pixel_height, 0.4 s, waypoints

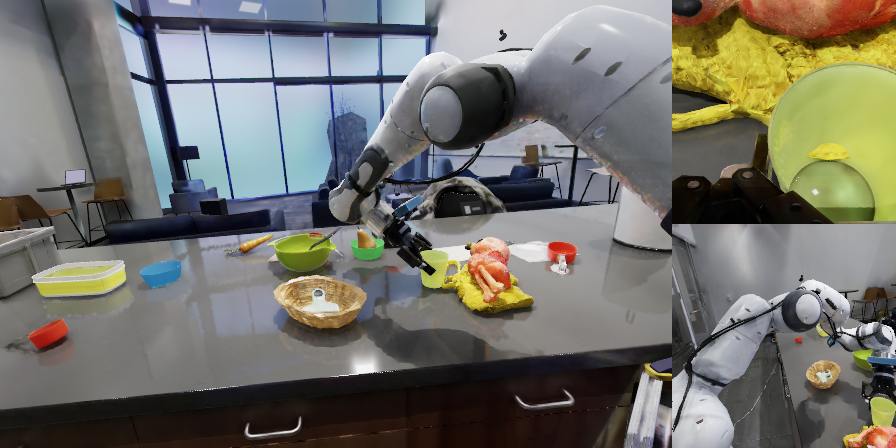R 247 333 719, 67 62 -40, -51 0 -86, 72. Camera 387, -2 26 97, 100 7 0

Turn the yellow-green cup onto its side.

R435267053499500500460
